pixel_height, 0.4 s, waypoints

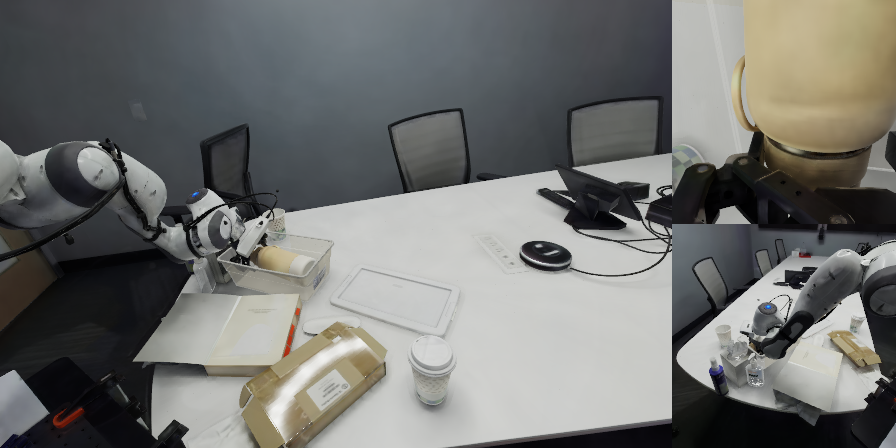R -338 617 954, 25 90 36, -49 44 -75, 86. Camera 653, -6 47 88, 99 12 0

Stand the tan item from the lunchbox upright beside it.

R261260036500500501456
